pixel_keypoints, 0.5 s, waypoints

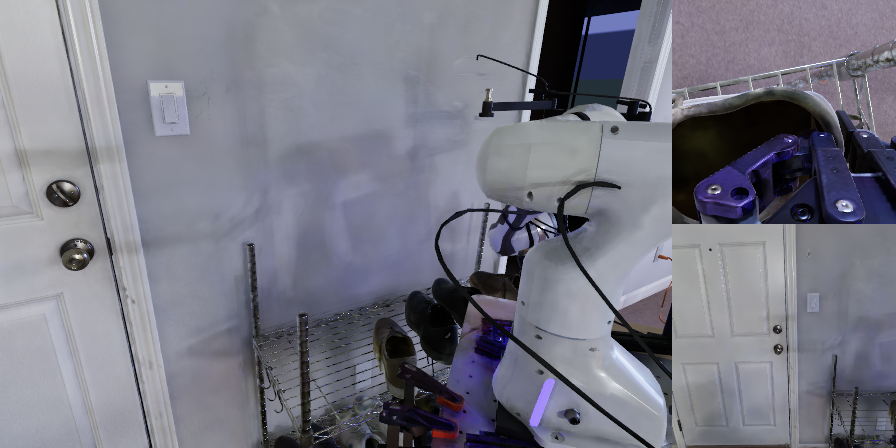R 657 234 1239, 35 91 21, 25 13 -96, 11. Camera 471, 0 -94 -34

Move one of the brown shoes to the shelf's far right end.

R695559501702607497707610505
